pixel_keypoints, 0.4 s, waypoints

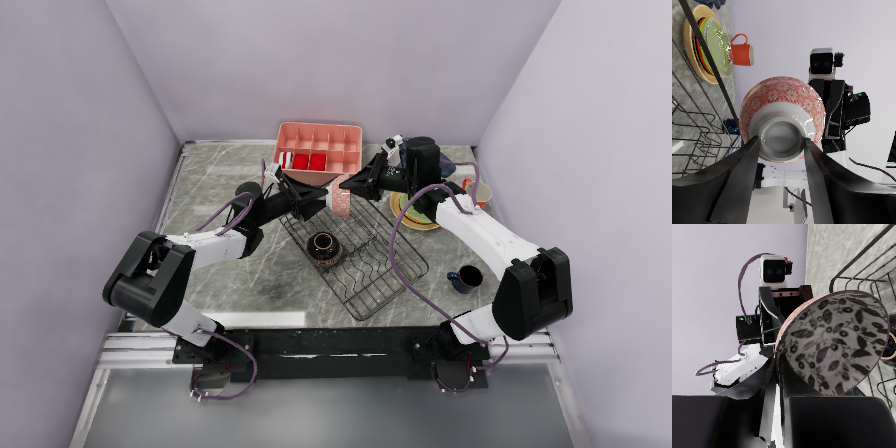R 23 -97 725, -88 -20 42, 28 49 82, 5. L -36 -71 768, 84 -45 30, 2 -54 -84, 47. Camera 857, 2 -51 -86

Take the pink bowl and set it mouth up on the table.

R557451497508436501511443493 L444490501486442488486474512
